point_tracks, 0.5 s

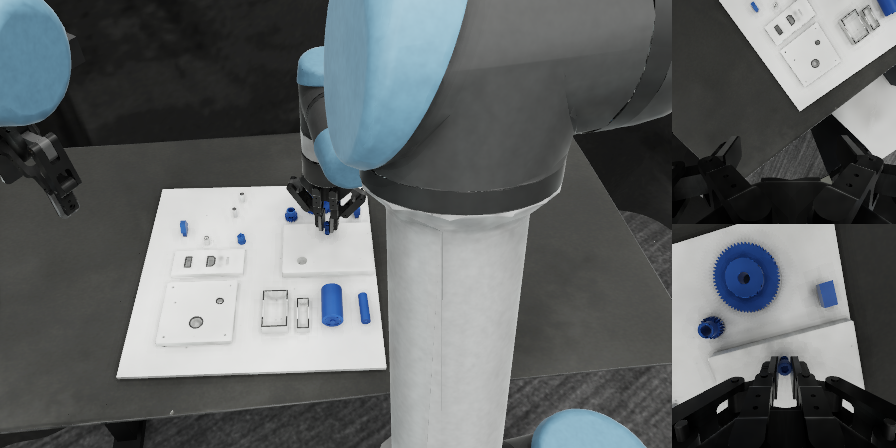R -15 -6 922, -1 68 73, 98 16 -14, 11. L -313 -35 582, -1 66 75, 84 41 -36, 85. Camera 726, 0 -68 -74
0: (326.9, 166.0, 0.835)
1: (318.1, 219.0, 0.924)
2: (336.3, 222.1, 0.920)
10: (-13.7, 96.2, 0.492)
11: (72.7, 211.3, 0.563)
12: (8.5, 172.6, 0.601)

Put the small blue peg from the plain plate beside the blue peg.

0: (327.3, 157.7, 0.822)
1: (321.6, 212.5, 0.912)
2: (333.4, 214.5, 0.909)
10: (-13.7, 96.3, 0.492)
11: (72.7, 211.3, 0.563)
12: (8.5, 172.7, 0.601)
